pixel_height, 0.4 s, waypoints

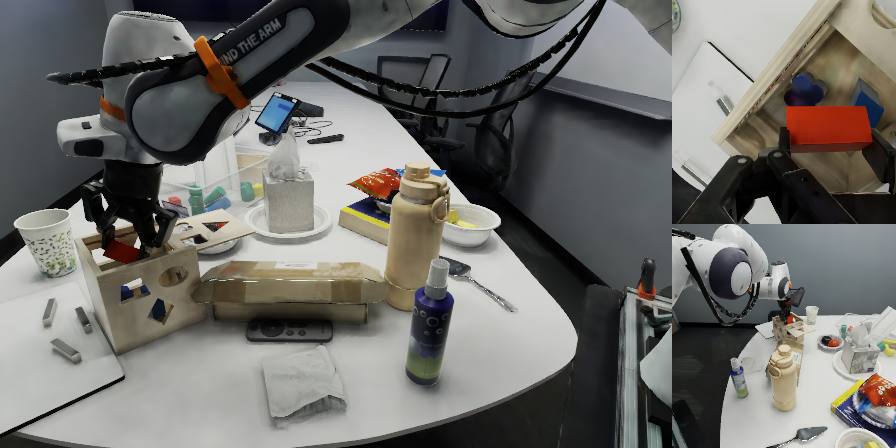R -321 320 543, -29 96 5, 94 29 -17, 58. Camera 450, 1 44 90, 100 -3 0

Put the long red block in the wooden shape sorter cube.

R123261111500499501460
